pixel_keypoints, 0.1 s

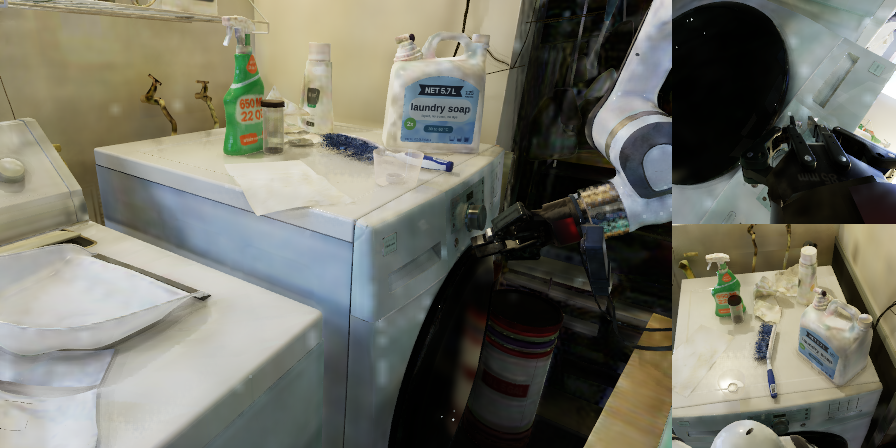R 255 40 775, -88 32 36, -48 -59 -65, 28. Camera 216, 4 -93 -37

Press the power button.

R707503510638540498635531521
